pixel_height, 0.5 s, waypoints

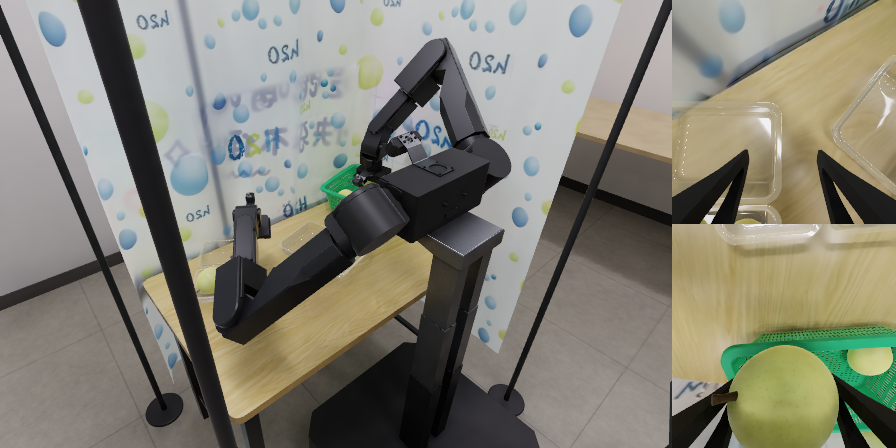R 130 692 1209, 5 100 6, -78 1 62, 77. L -259 757 1043, -6 82 57, 99 -1 11, 63. Camera 864, 0 56 83, 100 0 0

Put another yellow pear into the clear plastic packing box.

R355214155480442532493 L254234110500500501481
